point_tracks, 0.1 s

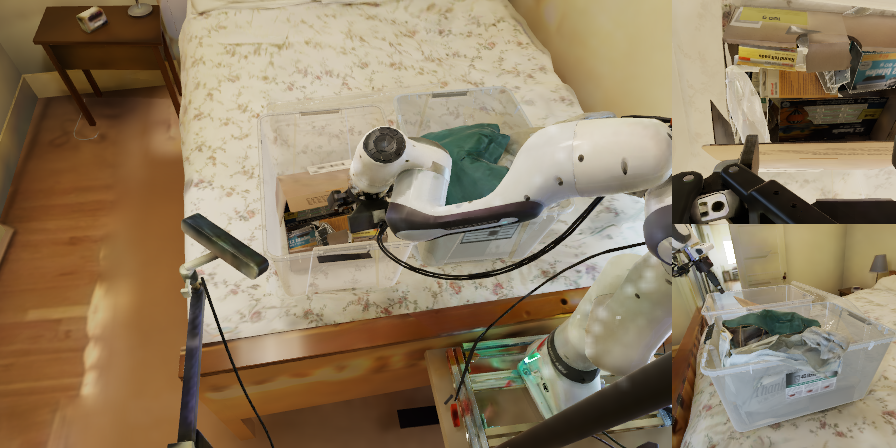R 52 -47 1073, -8 25 97, -97 20 -14, 88. Camera 1103, 0 -57 -82
0: (364.8, 188.5, 0.958)
1: (379.0, 200.4, 1.081)
2: (335.6, 209.0, 1.066)

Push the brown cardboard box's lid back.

0: (362.1, 185.1, 0.956)
1: (376.4, 196.8, 1.080)
2: (332.9, 205.0, 1.065)
